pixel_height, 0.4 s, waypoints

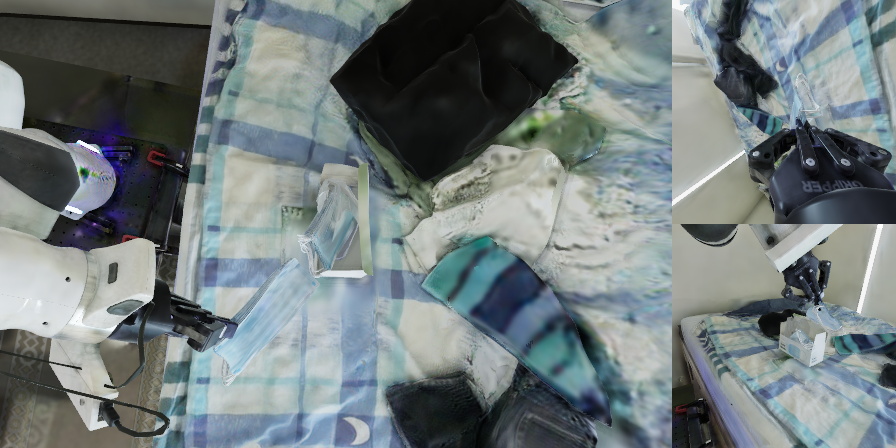R -149 611 -51, 55 80 -23, -70 60 38, 5. Camera 969, 0 99 15, 100 0 0

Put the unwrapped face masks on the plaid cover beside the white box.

R197382325507524484495
